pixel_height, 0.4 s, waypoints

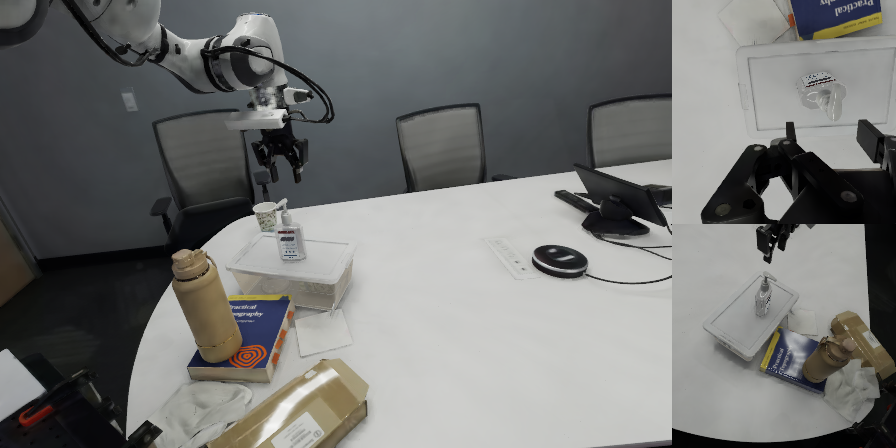R -151 286 819, 2 100 0, -93 2 38, 59. Camera 634, -5 46 89, 99 10 0

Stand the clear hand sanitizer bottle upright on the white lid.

R281179360500498503501
